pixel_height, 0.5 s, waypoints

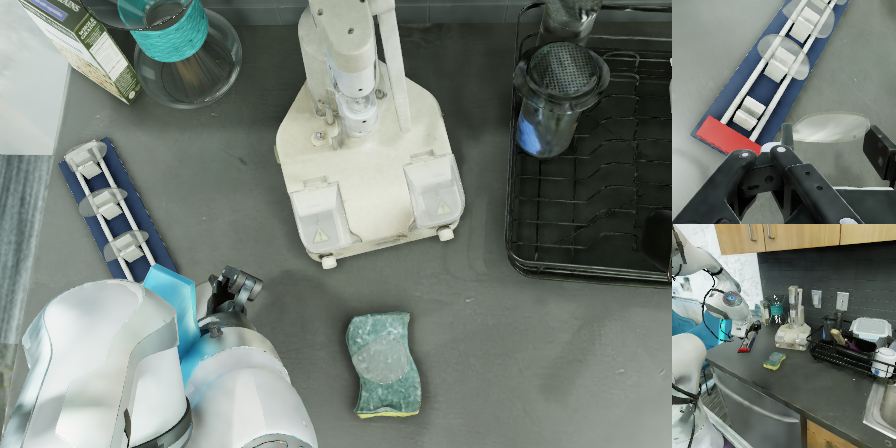R -221 794 172, -37 77 52, 52 -29 80, 57. Camera 888, -10 95 31, 99 10 0

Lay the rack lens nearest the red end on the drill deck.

R247275109514436460460
